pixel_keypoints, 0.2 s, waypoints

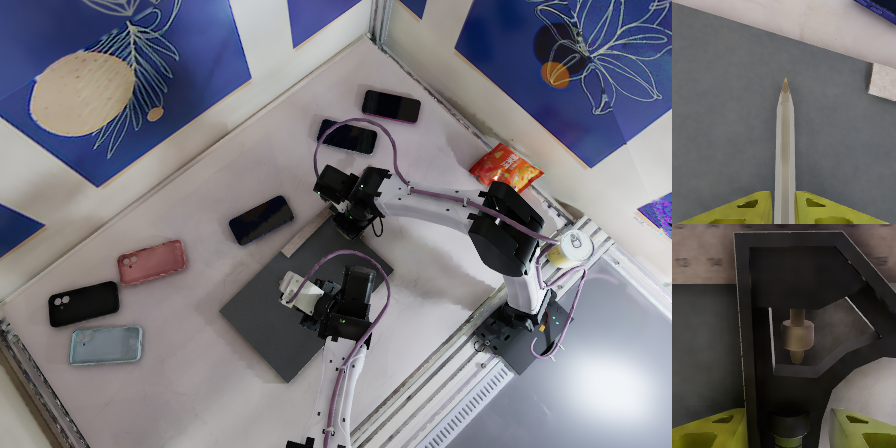R 41 -2 1016, -9 22 97, 69 -69 22, 28. L -74 147 929, -58 -18 80, 46 -88 14, 7. Camera 999, 0 -29 -96

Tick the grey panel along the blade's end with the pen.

R524479500514503503520494497 L477607460463573479459587483
